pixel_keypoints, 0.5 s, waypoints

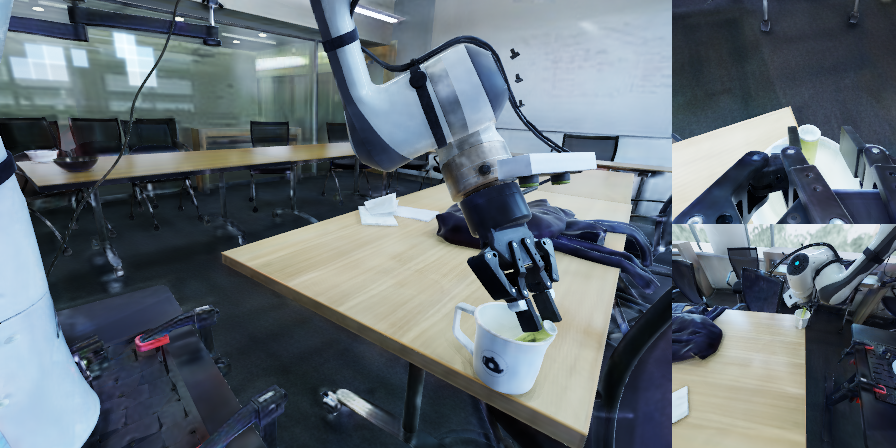R 244 112 416, 27 93 -25, -86 12 -49, 37. Camera 345, 3 -95 -31

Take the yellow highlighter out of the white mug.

R668509506722638506692658504
